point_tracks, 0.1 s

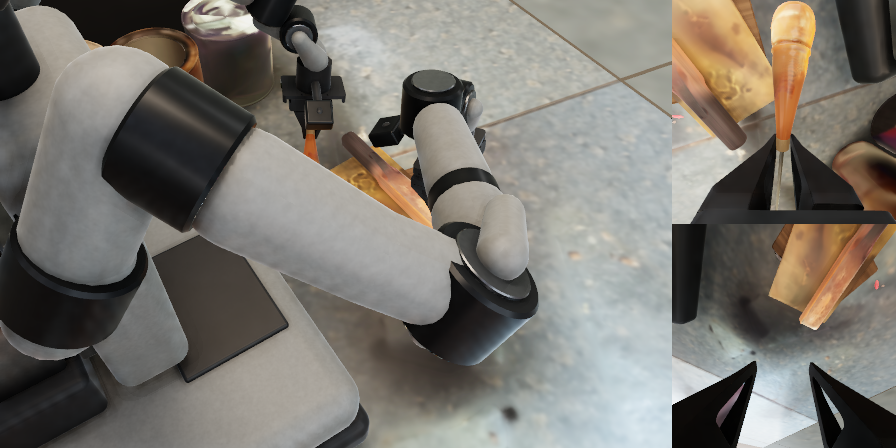R 156 -41 894, 8 65 76, 46 -70 55, 61. L -45 -160 1098, -8 73 67, -99 3 -15, 16. Camera 947, -1 -60 -80
0: (451.5, 130.6, 0.803)
1: (435.8, 215.0, 0.872)
2: (456.4, 176.3, 0.917)
10: (314.0, 69.1, 1.018)
11: (299.7, 131.5, 1.096)
12: (320.5, 131.4, 1.101)

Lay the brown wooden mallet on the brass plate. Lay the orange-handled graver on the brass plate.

0: (468.6, 134.2, 0.766)
1: (453.1, 222.5, 0.835)
2: (470.1, 180.0, 0.881)
10: (317.9, 74.5, 1.012)
11: (310.5, 138.1, 1.089)
12: (321.9, 137.1, 1.093)
